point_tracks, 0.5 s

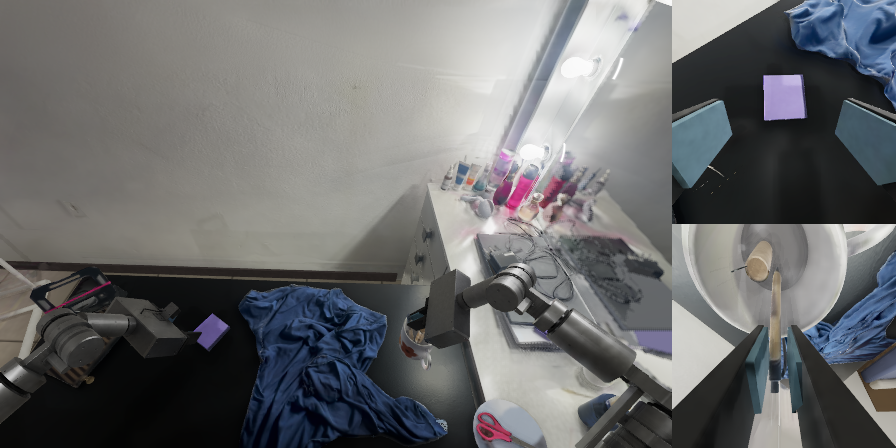R 193 236 775, -48 50 73, -30 69 -66, 13. L -373 250 778, 29 30 91, 81 44 -40, 82. Base. Camera 821, 1 -69 -72
0: (452.3, 306.1, 0.688)
1: (416.6, 315.6, 0.786)
2: (414.9, 327.6, 0.764)
10: (141.1, 326.1, 0.669)
11: (195.7, 339.0, 0.758)
12: (169.9, 315.3, 0.799)
base: (0.000, 0.000, 0.000)

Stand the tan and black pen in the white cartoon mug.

0: (452.1, 306.7, 0.691)
1: (416.1, 318.4, 0.784)
2: (415.1, 325.7, 0.771)
10: (141.1, 325.9, 0.669)
11: (195.7, 338.8, 0.758)
12: (169.9, 315.1, 0.799)
